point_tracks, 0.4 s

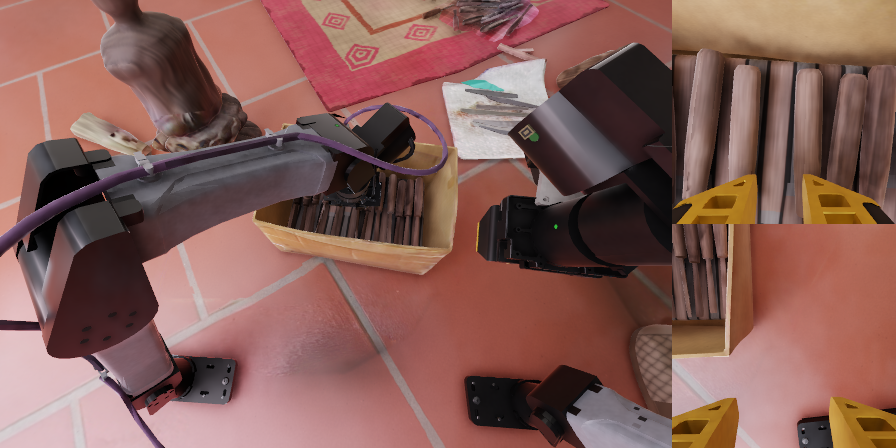R 216 22 333, 10 15 98, 98 13 -12, 42. L 32 -63 551, 7 2 100, 99 8 -8, 20. Camera 559, -4 -43 -90
0: (596.5, 230.0, 0.215)
1: (487.0, 239.0, 0.336)
2: (541.5, 245.8, 0.329)
10: (350.9, 182.2, 0.431)
11: (362.0, 193.3, 0.549)
12: (342.1, 191.8, 0.552)

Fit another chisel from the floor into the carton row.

0: (596.5, 230.1, 0.215)
1: (486.5, 239.0, 0.336)
2: (541.9, 246.0, 0.329)
10: (338.2, 156.9, 0.369)
11: (354.3, 176.0, 0.487)
12: (331.8, 174.1, 0.490)
